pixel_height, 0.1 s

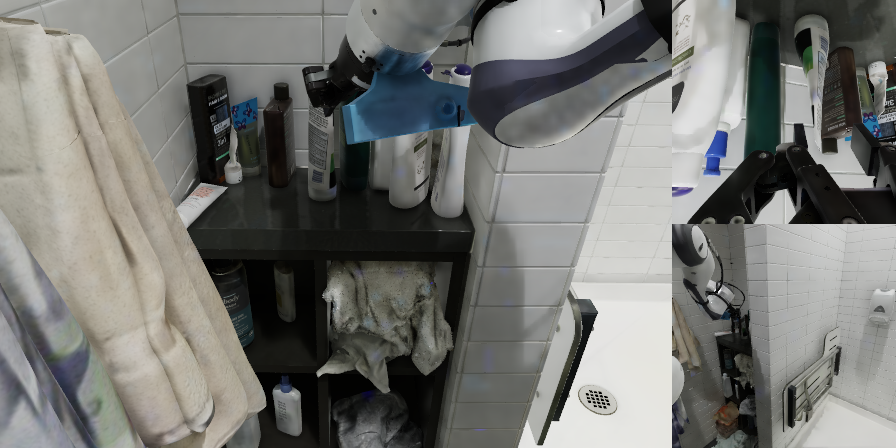R 11 217 630, -24 66 71, -95 0 -31, 41. Camera 397, 0 54 84, 100 0 0

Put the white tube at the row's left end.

R335100178507499503501
